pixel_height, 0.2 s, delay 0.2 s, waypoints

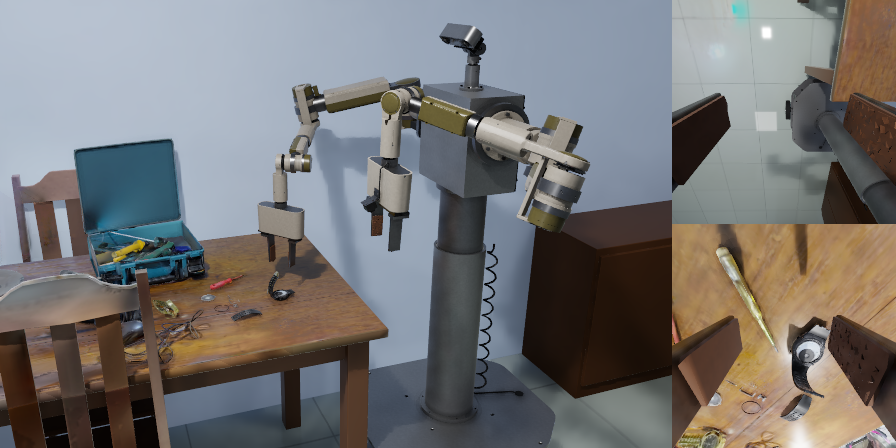R -162 777 1818, -1 100 1, 86 1 -52, 64. L 109 531 1365, -3 100 1, -35 -2 94, 84. Camera 872, 0 34 94, 100 0 0

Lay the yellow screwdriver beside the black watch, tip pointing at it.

R277270048500465499501 L385237342500500500500
